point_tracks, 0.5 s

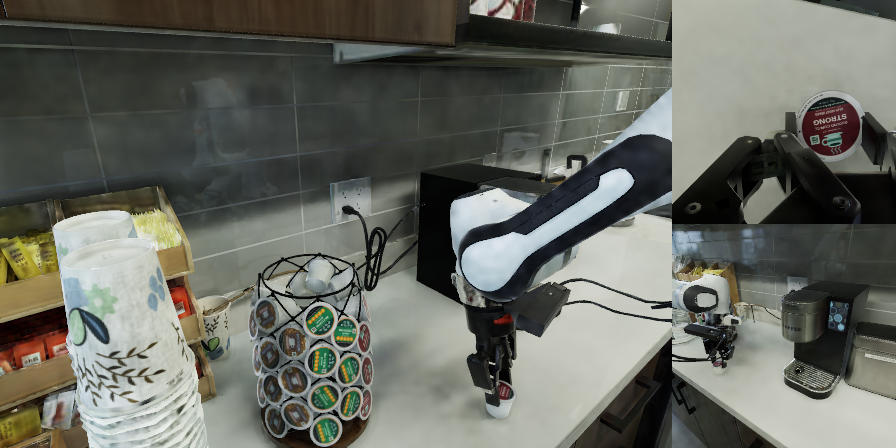R 279 285 640, 18 97 14, -70 23 -68, 49. Camera 530, -3 -95 -32
0: (490.6, 324.9, 0.623)
1: (507.2, 380.2, 0.663)
2: (490.8, 401.6, 0.616)

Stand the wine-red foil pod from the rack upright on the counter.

0: (486.5, 324.8, 0.633)
1: (499.2, 384.4, 0.660)
2: (492.2, 393.3, 0.641)
